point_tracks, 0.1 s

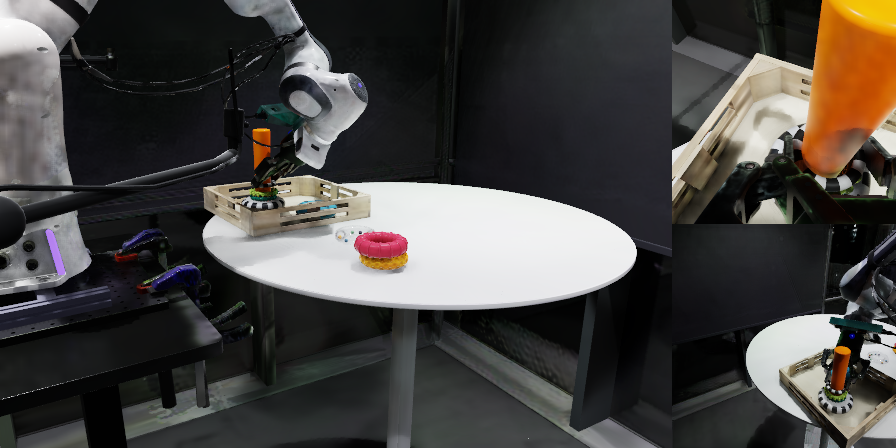R -173 -105 1425, -65 50 57, 55 -22 81, 59. Camera 359, 0 -96 -27
0: (294.0, 151.4, 1.356)
1: (252.6, 182.8, 1.393)
2: (273.9, 177.5, 1.457)

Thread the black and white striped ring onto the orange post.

0: (294.4, 151.7, 1.357)
1: (258.6, 181.5, 1.410)
2: (268.9, 178.8, 1.441)
